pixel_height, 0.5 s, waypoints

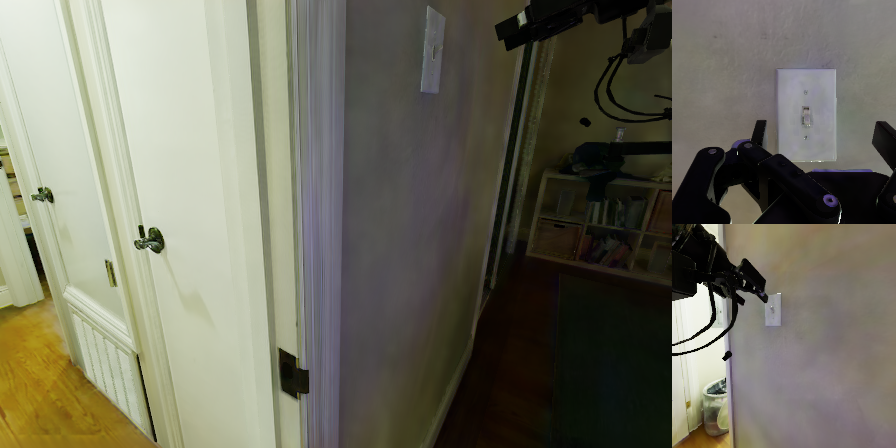R 251 -109 571, -79 36 50, -54 0 -84, 84. Camera 236, 0 32 95, 100 -1 0

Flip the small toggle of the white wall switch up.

done
